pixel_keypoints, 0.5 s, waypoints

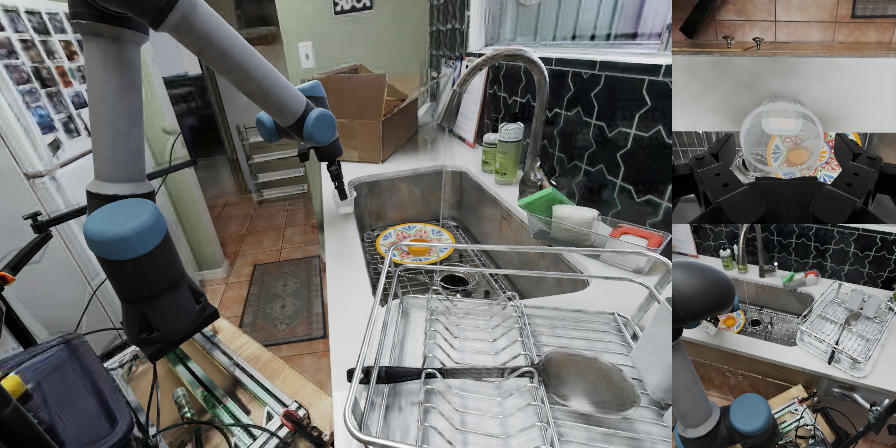R 18 -94 986, 30 83 46, -6 -47 88, 85. Camera 692, -13 -87 -47

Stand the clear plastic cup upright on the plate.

R495403508509466526507454490
